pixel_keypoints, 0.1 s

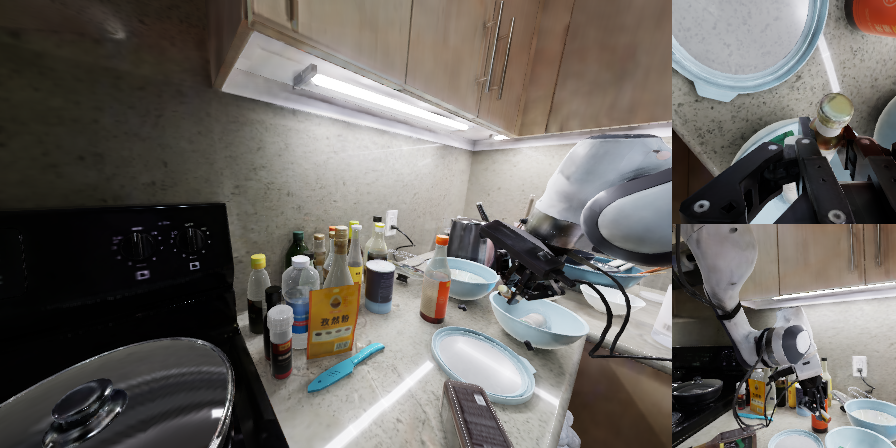R 400 165 488, -4 85 52, -19 -52 83, 21. Camera 393, 3 -98 -21

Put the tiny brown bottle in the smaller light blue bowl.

R692539572676600584668591547
